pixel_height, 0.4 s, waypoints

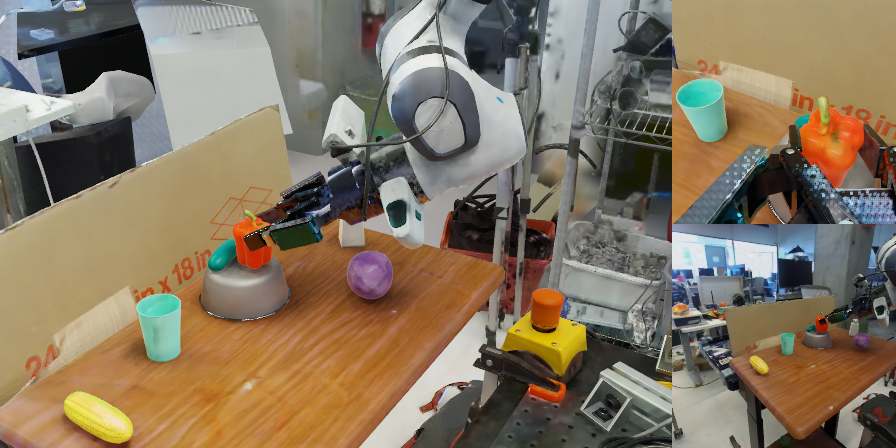R -98 457 912, -89 44 8, 8 -3 100, 47. Camera 559, 0 44 90, 100 0 0

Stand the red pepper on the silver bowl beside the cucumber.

R258235095500500501525
